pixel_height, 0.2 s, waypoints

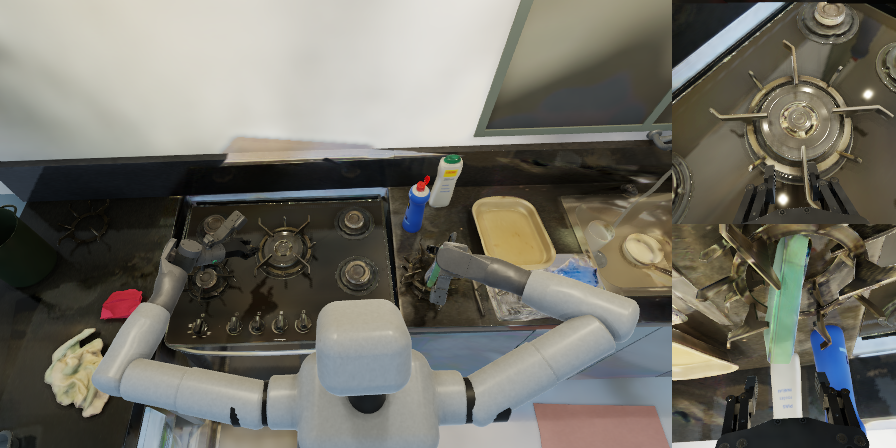R 293 1079 615, 12 82 57, -98 0 21, 56. L -297 1123 666, 50 68 53, 73 0 -68, 31. Camera 1229, -2 83 55, 100 2 0

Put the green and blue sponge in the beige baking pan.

R442257105499501500495 L252246106499500499501
